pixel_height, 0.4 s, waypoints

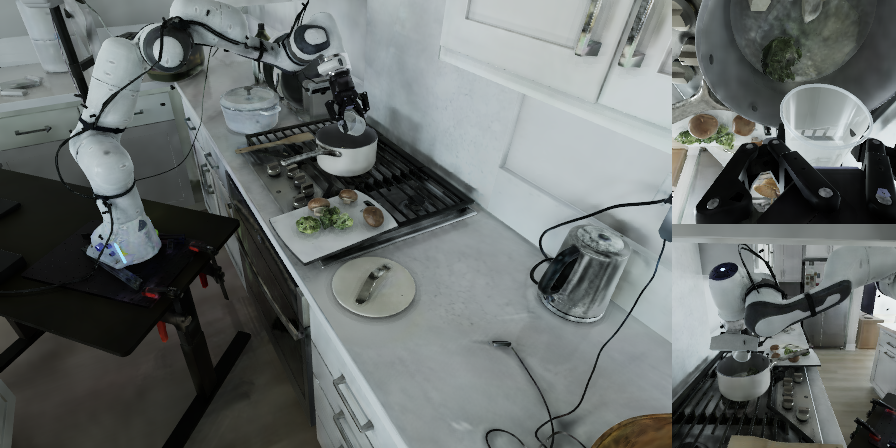R 60 555 1227, 30 82 -49, 87 -2 49, 61. Camera 744, 0 61 80, 100 0 0

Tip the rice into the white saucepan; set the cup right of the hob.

R357120222540512519499
